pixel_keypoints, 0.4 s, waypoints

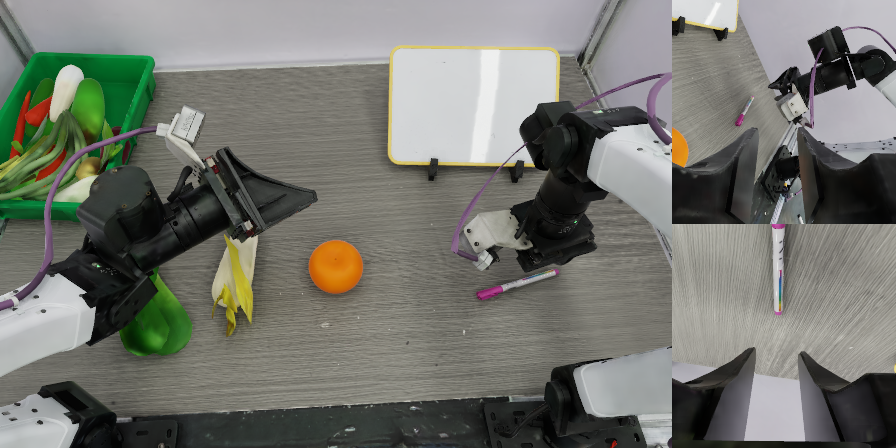R 310 35 718, 5 54 84, -30 -79 53, 35. L -45 -33 600, 82 -48 32, 29 -14 -95, 30. Camera 723, -1 -54 -84

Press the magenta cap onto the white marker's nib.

done
